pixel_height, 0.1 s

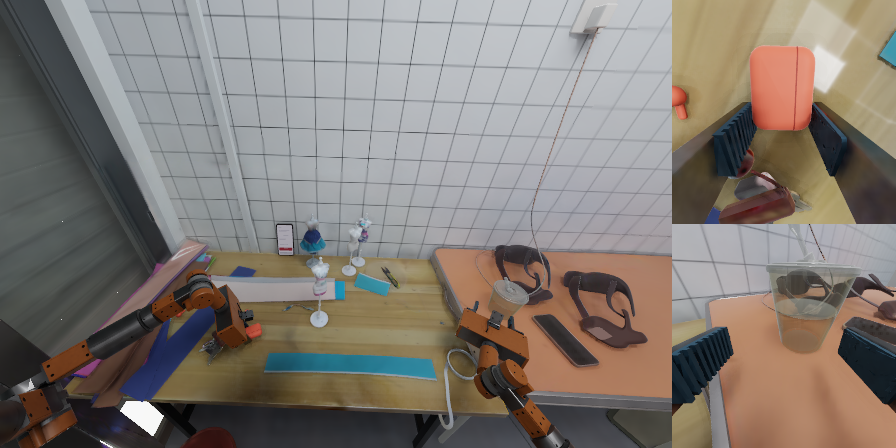R 508 633 446, 59 21 78, 80 -2 -59, 87. L -283 711 419, 18 98 9, 47 0 -88, 43. Base. Camera 739, 1 56 83, 100 -2 0

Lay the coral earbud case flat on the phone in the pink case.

R481314110495483500501 L245331043500501499489
